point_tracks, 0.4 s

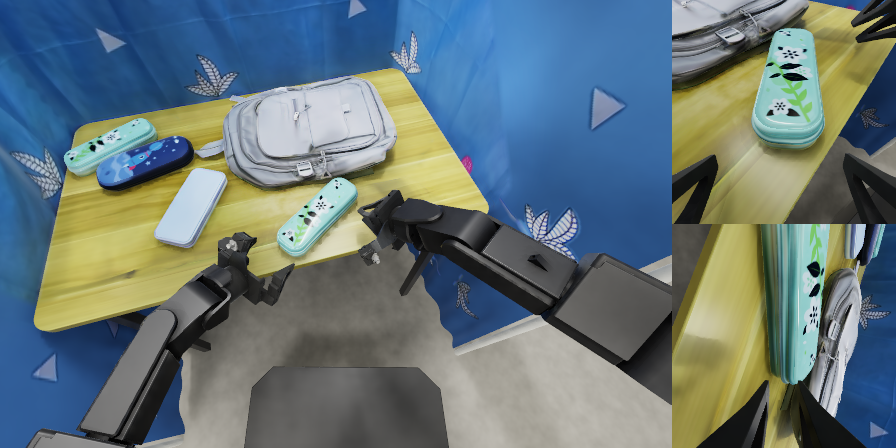R 61 -20 626, -61 -16 77, -44 -74 -51, 21. L -133 63 609, 51 -40 76, 82 50 -29, 99. Base. Camera 599, -1 -50 -87
0: (411.7, 223.9, 0.533)
1: (369.1, 221.8, 0.636)
2: (361.3, 207.0, 0.615)
10: (223.9, 288.4, 0.517)
11: (293.6, 271.0, 0.592)
12: (249.3, 240.0, 0.626)
base: (0.000, 0.000, 0.000)

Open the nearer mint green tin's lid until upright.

0: (407.0, 225.3, 0.541)
1: (365.6, 223.0, 0.644)
2: (357.7, 208.2, 0.622)
10: (227.8, 287.9, 0.529)
11: (295.8, 270.1, 0.602)
12: (252.1, 239.8, 0.636)
